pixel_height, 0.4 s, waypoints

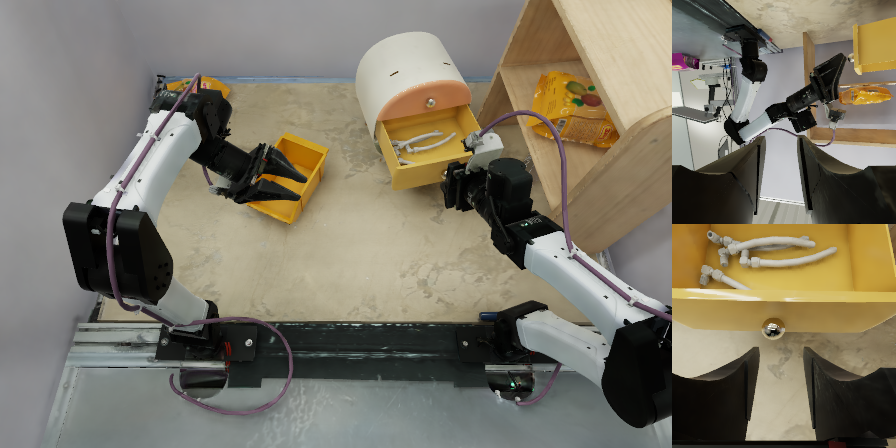R 243 736 478, -23 43 87, 97 0 26, 43. L -82 625 393, 76 63 -17, 25 -5 97, 34. Camera 879, -1 89 46, 100 1 0

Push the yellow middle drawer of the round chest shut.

R450176144500499500501 L294188253500500500501
